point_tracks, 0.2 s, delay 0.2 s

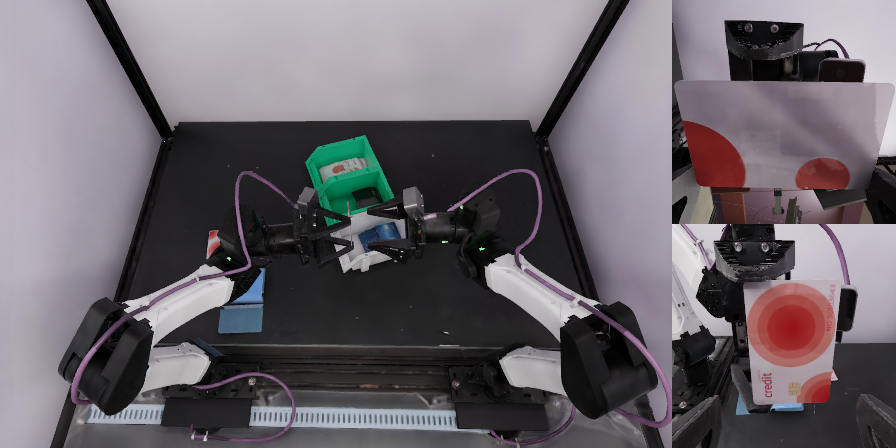R 72 8 790, -100 0 6, 3 -87 50, 68. L 17 20 771, 99 -9 -6, -10 -52 -85, 85. Camera 970, -2 -51 -86
0: (439.1, 228.1, 0.783)
1: (374.6, 249.0, 0.768)
2: (373.8, 208.3, 0.812)
10: (280.5, 240.4, 0.778)
11: (343.0, 219.8, 0.726)
12: (347.4, 248.1, 0.815)

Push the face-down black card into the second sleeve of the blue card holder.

0: (447.0, 226.3, 0.794)
1: (381.5, 243.4, 0.799)
2: (385.4, 209.7, 0.849)
10: (254.6, 247.5, 0.779)
11: (323.2, 238.1, 0.759)
12: (314.8, 264.7, 0.841)
